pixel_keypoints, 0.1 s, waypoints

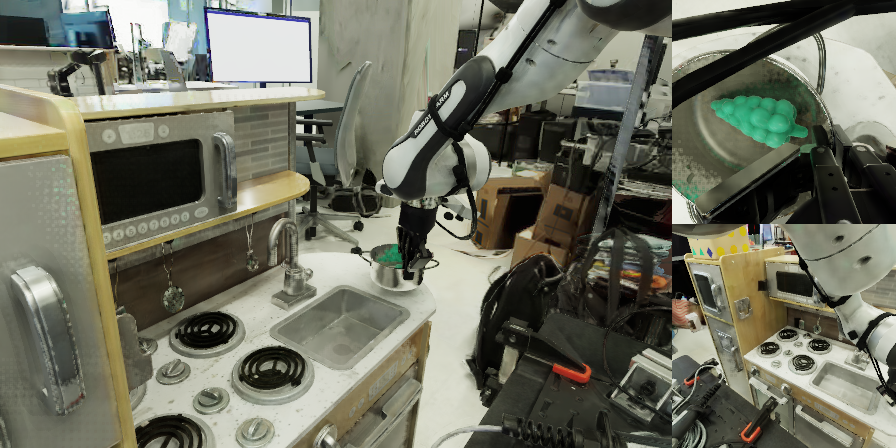R 153 104 938, -7 89 44, 23 44 -87, 6. Camera 496, 4 -93 -36

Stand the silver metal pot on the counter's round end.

R577509511567579506571587512
